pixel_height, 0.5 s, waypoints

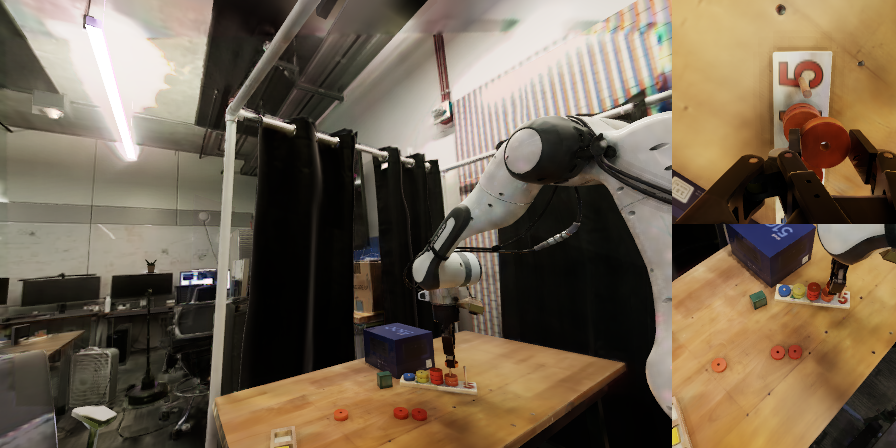R 320 300 844, 1 100 0, -41 0 -91, 35. Camera 379, 1 -14 99, 100 5 0

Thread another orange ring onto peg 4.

R449361076500499500465
